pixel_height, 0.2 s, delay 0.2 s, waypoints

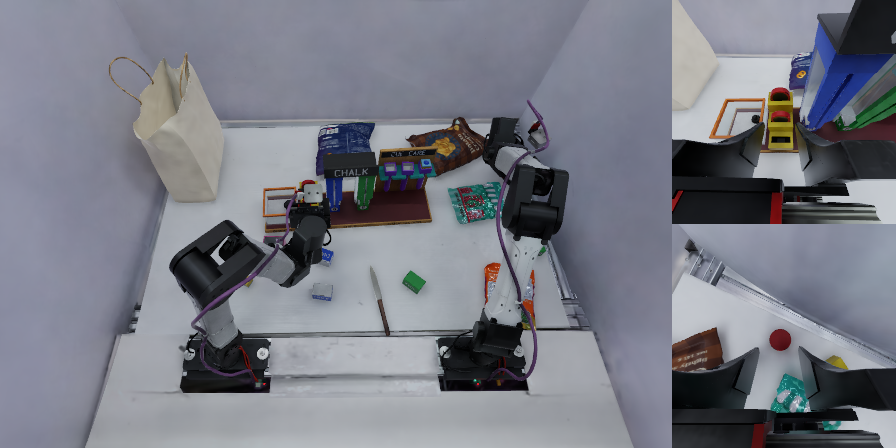R 524 910 704, 70 61 36, 46 0 -89, 62. L -75 842 538, -7 14 99, 100 0 7, 48. Camera 954, 0 87 49, 100 0 0

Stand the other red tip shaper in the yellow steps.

R510172028503499498501 L309204113500500500499
